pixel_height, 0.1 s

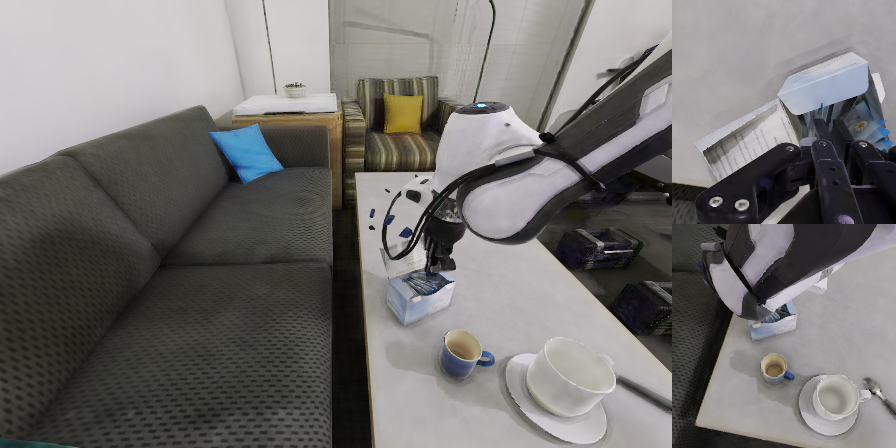R 203 414 444, 1 99 13, 0 13 -99, 10. Camera 511, -1 55 84, 100 2 0

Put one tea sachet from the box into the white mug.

R430270094500496500501
